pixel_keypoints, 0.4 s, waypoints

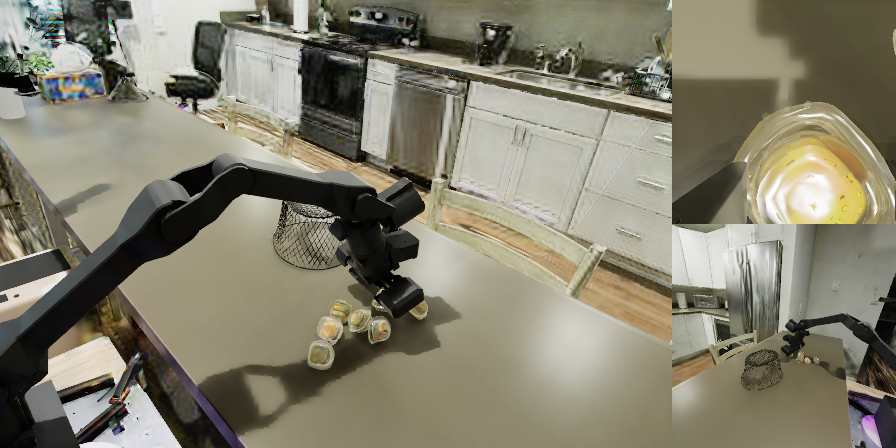R 87 136 784, 28 73 62, 49 45 -75, 40. Camera 517, 5 -87 -49

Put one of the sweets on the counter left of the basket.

R534542498541598496558624501
